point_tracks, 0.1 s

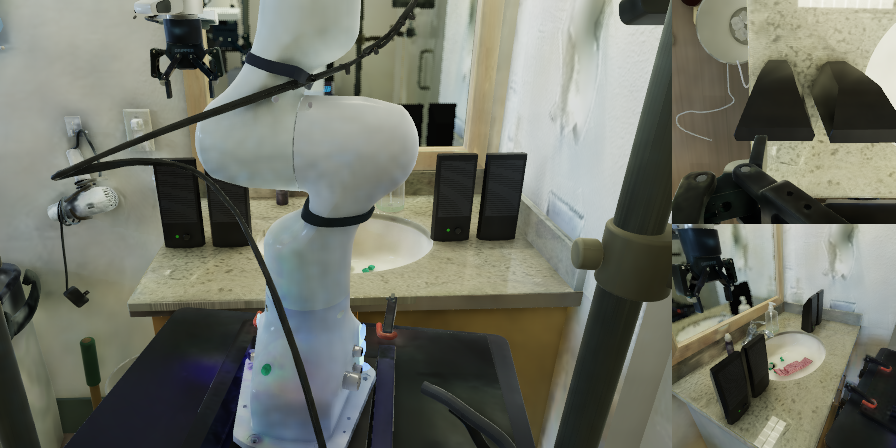R -316 -274 1104, 0 91 41, 100 -2 5, 87. Camera 526, 0 -91 -40
0: (184.5, 39.8, 1.055)
1: (166.3, 98.5, 1.102)
2: (216.0, 98.0, 1.107)

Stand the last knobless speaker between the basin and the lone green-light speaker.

done
